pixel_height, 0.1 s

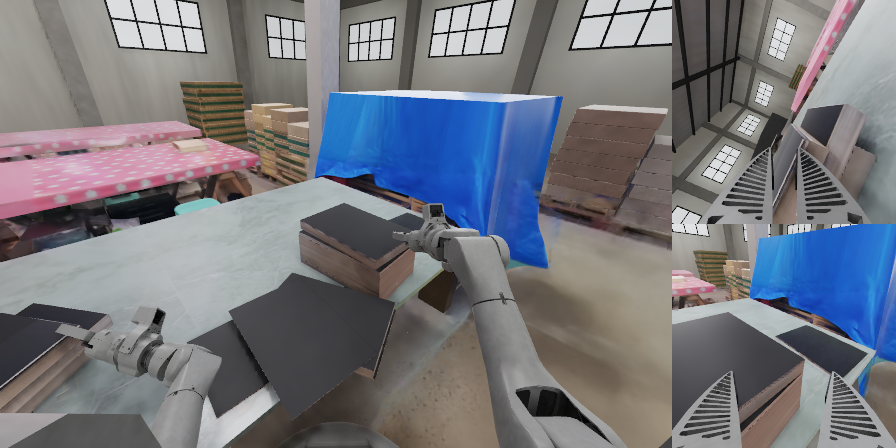R 258 439 760, 2 43 90, 100 -3 0, 119. L -628 538 452, -97 0 26, 11 91 41, 31. Base. Camera 665, 1 47 88, 100 -1 0

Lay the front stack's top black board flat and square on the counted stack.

R414235227 L074331128496500501501 B500500500
